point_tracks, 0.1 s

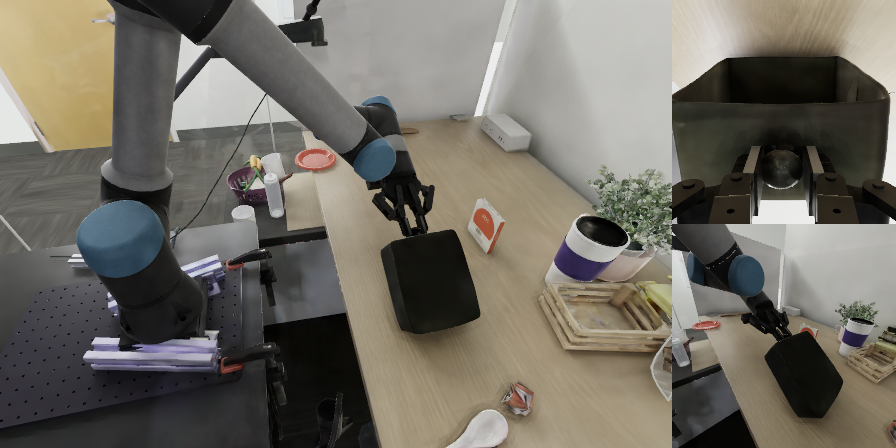R 154 7 659, 22 92 -34, 97 -16 18, 22. Camera 577, 0 -75 -67
0: (397.1, 174.8, 0.699)
1: (404.2, 229.1, 0.655)
2: (424.0, 225.5, 0.663)

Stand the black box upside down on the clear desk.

0: (393.1, 179.1, 0.726)
1: (404.7, 230.7, 0.683)
2: (413.7, 229.1, 0.687)
